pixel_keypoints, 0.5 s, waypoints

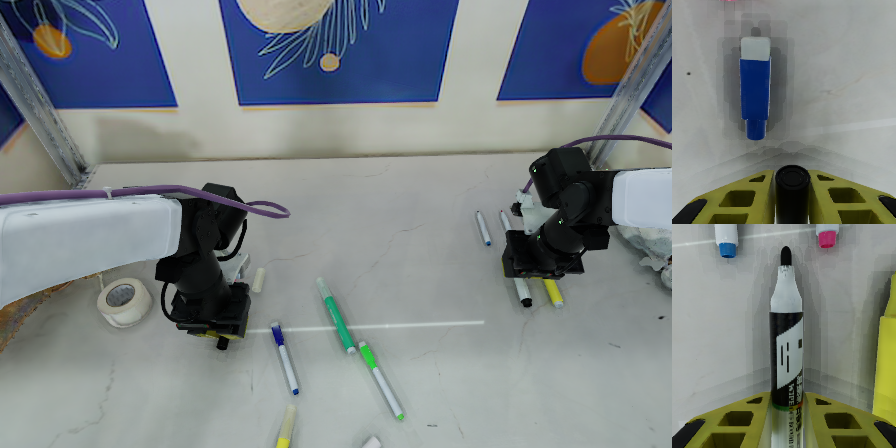R 308 81 660, -2 46 89, 100 5 0, 15. L -164 162 588, 5 69 72, 100 1 -8, 14. Camera 560, 0 -68 -73

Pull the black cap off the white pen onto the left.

R717533506678580502690580502 L367601509393669508381667505
